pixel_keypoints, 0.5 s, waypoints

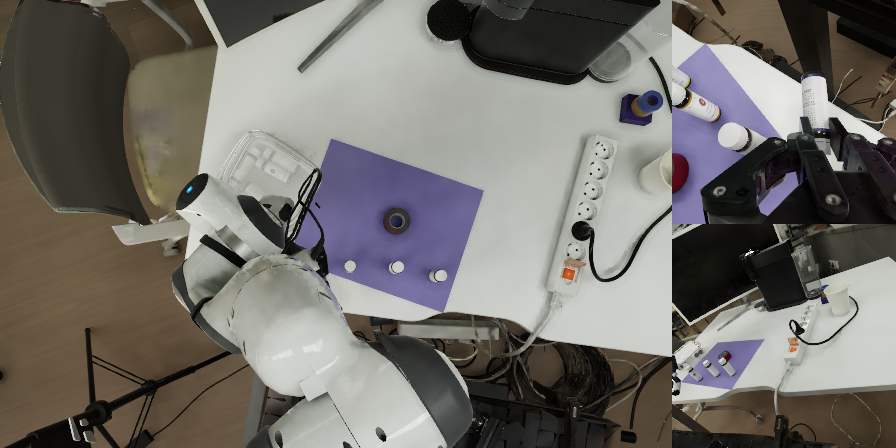R -32 120 1098, 53 49 69, -81 54 24, 22. Camera 1159, -1 -10 -99

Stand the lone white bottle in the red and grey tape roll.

R463534397501575418491575418
